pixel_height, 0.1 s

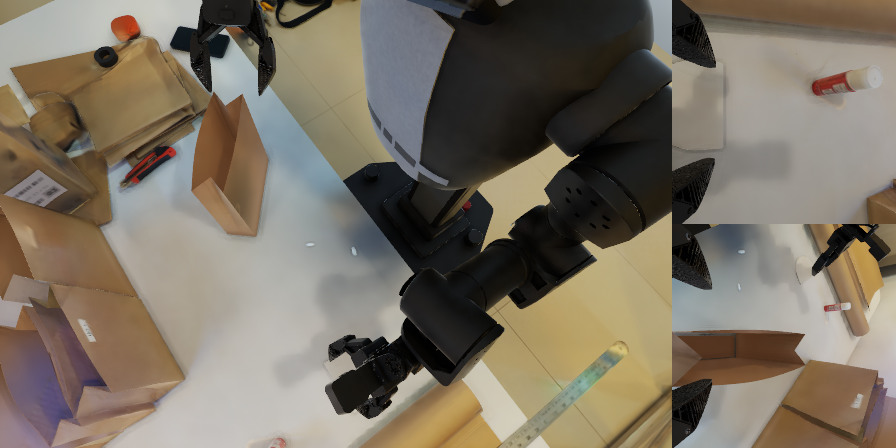R -184 583 440, -6 67 -74, -100 0 9, 88. L 12 811 -63, -44 86 -26, -49 0 87, 88. Camera 875, 0 95 31, 100 0 0

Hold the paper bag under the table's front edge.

R237097290500501500458 L339386053500500500467
